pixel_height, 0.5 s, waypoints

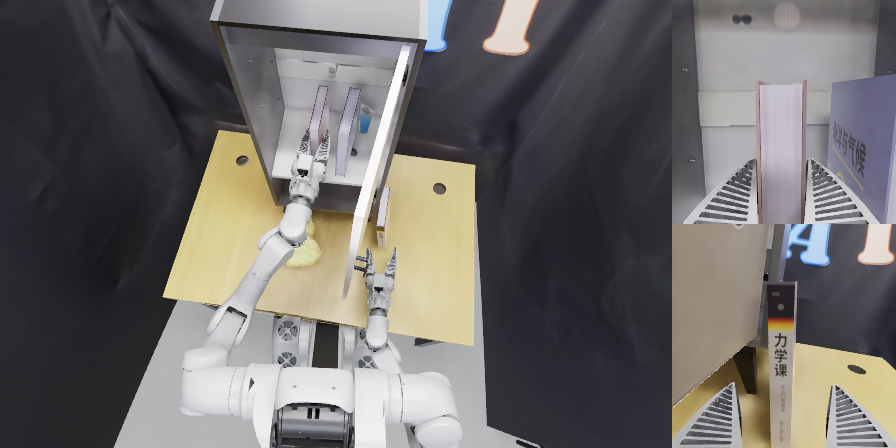R 184 1285 400, 12 24 96, 99 -15 -9, 89. L -45 927 666, 18 6 98, 98 0 -18, 45. Camera 1420, 1 93 37, 100 -1 0

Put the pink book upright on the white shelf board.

R381248128500507499502 L318134488501500500455
